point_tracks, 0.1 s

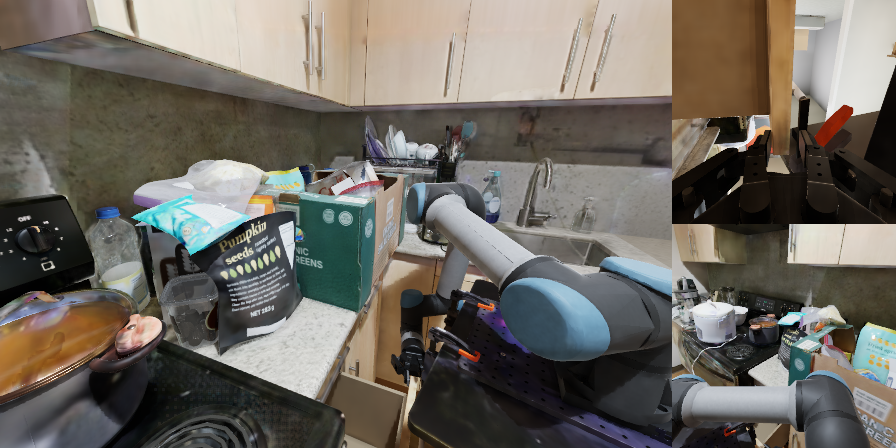R 211 416 717, -23 10 -97, 97 9 -22, 30. Camera 885, 1 -95 -31
0: (413.2, 354.7, 0.833)
1: (405.7, 378.2, 0.723)
2: (425.1, 382.3, 0.712)

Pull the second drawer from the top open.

0: (413.4, 355.3, 0.834)
1: (405.9, 378.8, 0.723)
2: (425.4, 382.9, 0.712)
